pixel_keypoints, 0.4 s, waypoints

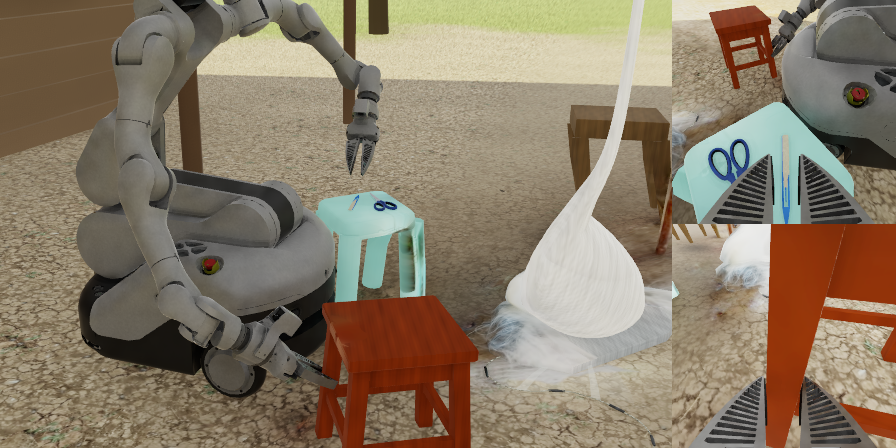R -21 341 1686, 72 45 53, 43 31 -85, 38. L 63 -164 2303, -15 89 -42, -98 -7 20, 28. Camera 1060, 0 -94 -34

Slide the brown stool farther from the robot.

R442700495474714505492747483 L526370500505418502537421498
